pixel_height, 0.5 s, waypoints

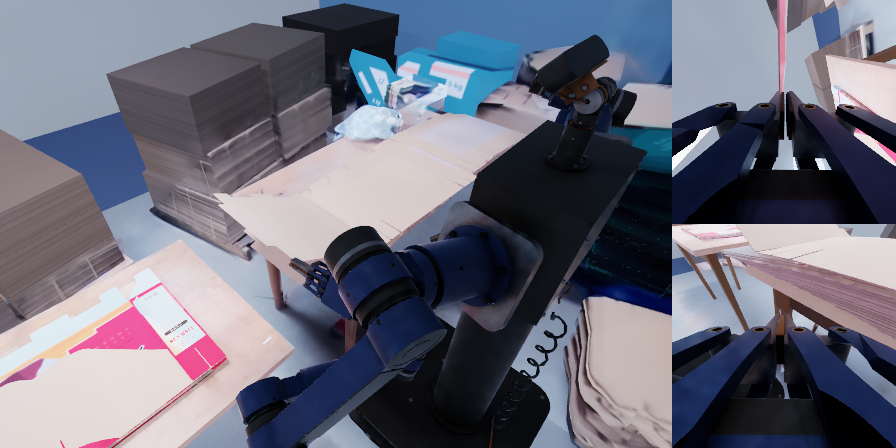R 324 851 924, -87 50 -1, -1 -1 100, 0. L -94 687 655, -81 -10 57, -32 90 -30, 2. Camera 887, 0 65 76, 100 0 0

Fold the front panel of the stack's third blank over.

L294231331461499544498
